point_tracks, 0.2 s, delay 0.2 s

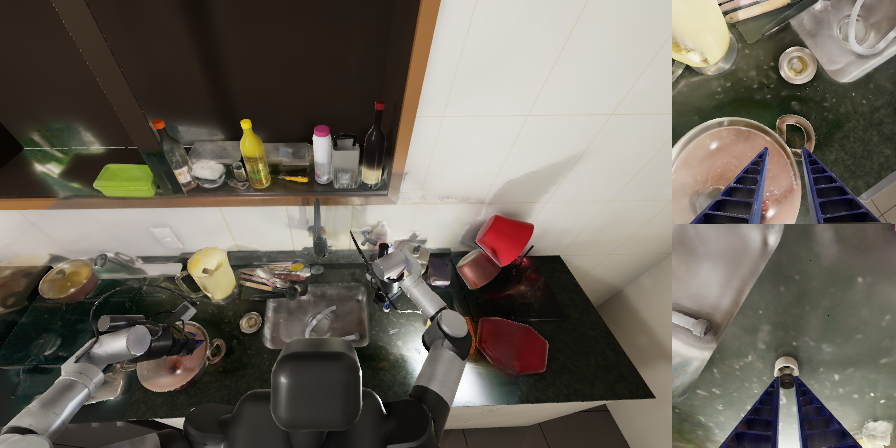R 204 326 1151, 0 67 74, 78 -46 41, 16. L -439 363 917, 25 26 93, 86 39 -34, 35. Camera 1107, 0 -67 -75
0: (391.3, 290.5, 1.061)
1: (383.9, 308.0, 1.143)
2: (390.2, 302.8, 1.158)
10: (168.2, 342.5, 0.806)
11: (204.3, 342.4, 0.908)
12: (192.3, 333.4, 0.927)

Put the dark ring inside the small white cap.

0: (390.5, 290.4, 1.064)
1: (383.5, 307.7, 1.146)
2: (389.2, 303.0, 1.160)
10: (168.3, 342.5, 0.806)
11: (204.5, 342.4, 0.908)
12: (192.3, 333.2, 0.927)
